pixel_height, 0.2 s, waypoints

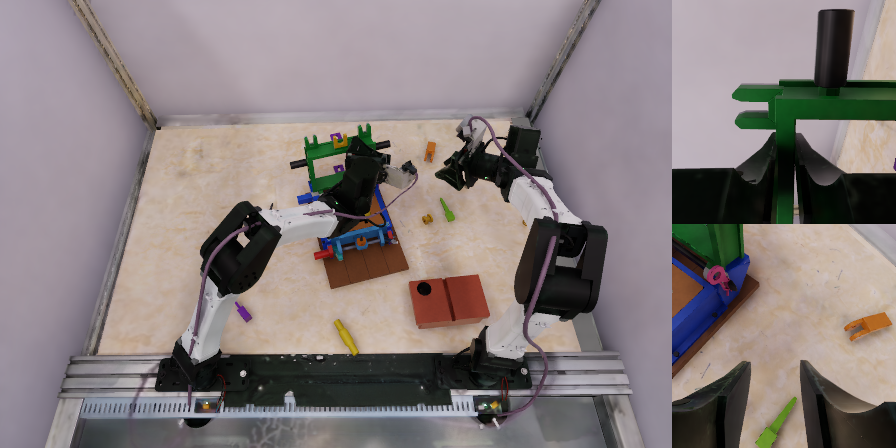R 230 784 598, -73 36 59, 62 -3 78, 36. L 30 761 656, 22 11 97, 6 99 -13, 11. Camera 945, -3 87 49, 100 3 0

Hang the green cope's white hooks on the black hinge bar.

R443167161500500500501 L359143183495502500518
